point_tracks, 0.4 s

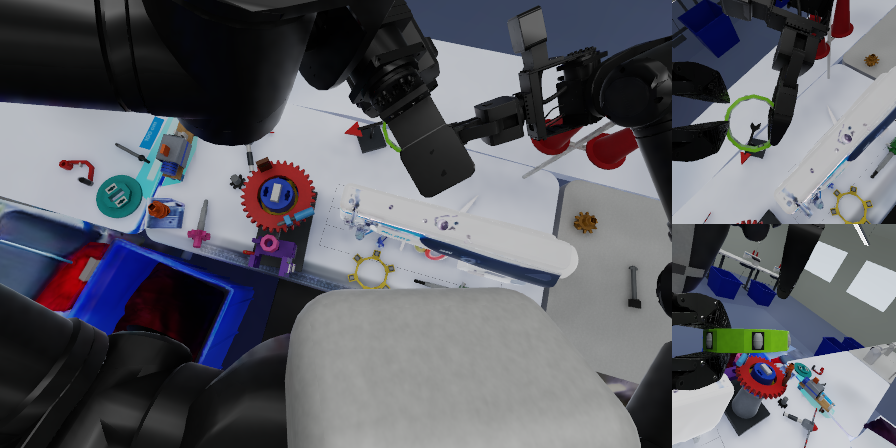R 117 -120 533, -92 26 29, 17 -40 90, 19. L 100 -171 451, 34 -13 93, -82 45 37, 20. Camera 863, 0 -20 -98
0: (485.0, 124.5, 0.498)
1: (408.1, 152.9, 0.516)
2: (407.5, 148.1, 0.551)
10: (392.8, 75.2, 0.339)
11: (395.8, 108.6, 0.458)
12: (421.7, 91.7, 0.443)

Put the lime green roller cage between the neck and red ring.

0: (484.9, 124.4, 0.498)
1: (407.9, 151.8, 0.522)
2: (407.5, 148.8, 0.544)
10: (404.2, 109.3, 0.360)
11: (395.1, 128.2, 0.481)
12: (423.0, 118.4, 0.469)
